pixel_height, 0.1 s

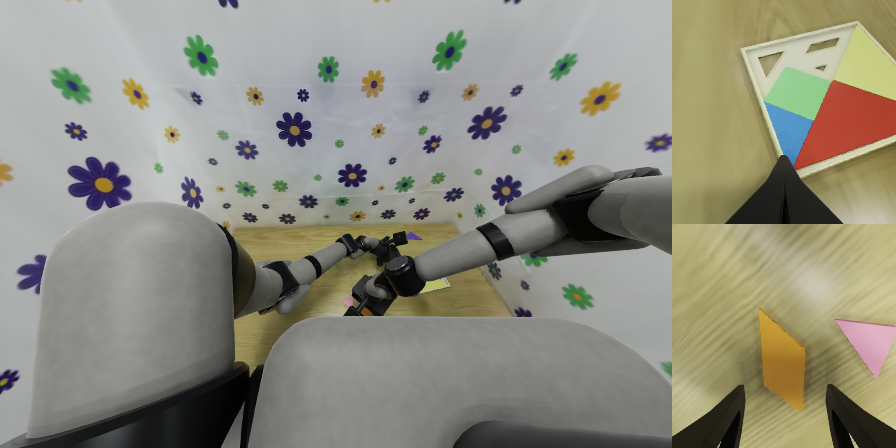R 102 589 217, 0 100 -1, -73 1 68, 50. L 245 607 395, 85 52 -10, -12 0 -99, 0. Base. Camera 624, 0 72 69, 100 0 0

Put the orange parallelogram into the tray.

R369306029500500500501 L400260015500500501500 B500500500
